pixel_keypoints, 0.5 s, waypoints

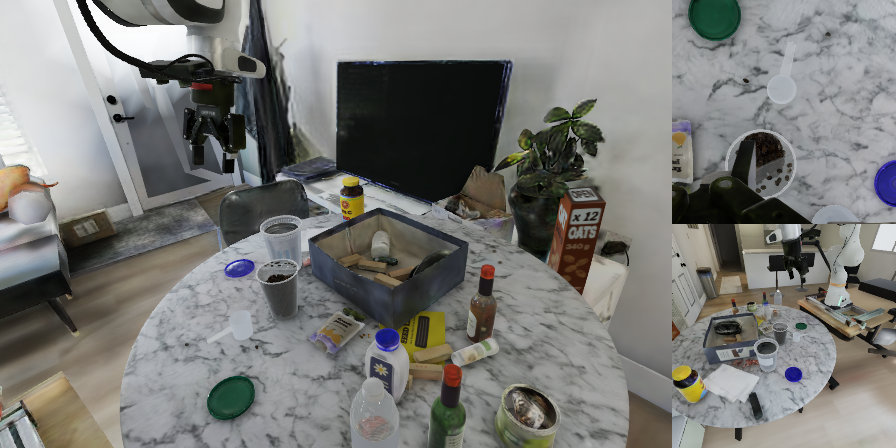R -231 -102 660, -10 95 28, -80 -25 54, 88. Camera 574, -7 -89 -46

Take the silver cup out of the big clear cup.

R398347600415439625390432581
